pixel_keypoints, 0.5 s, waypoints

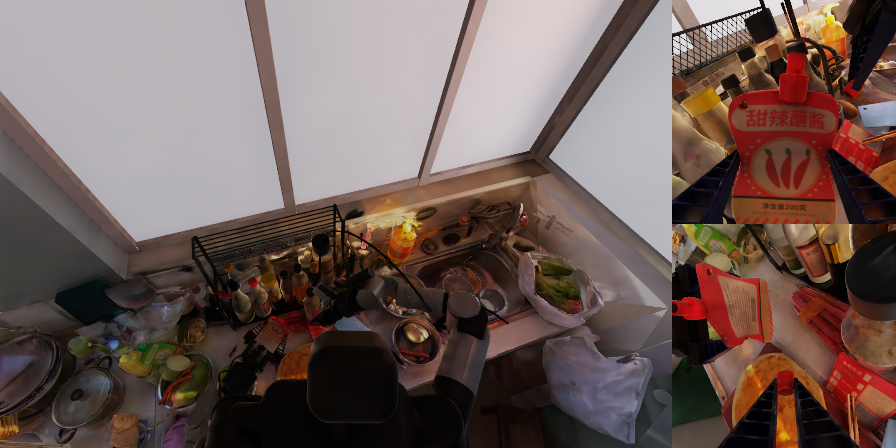R -85 347 1068, -75 45 48, 39 -30 87, 17. L -208 367 1055, 49 -61 62, 81 58 -6, 80. Camera 1248, 1 -62 -79

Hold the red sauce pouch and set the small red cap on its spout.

R489629437471660452474655439 L419702500450666501432647500
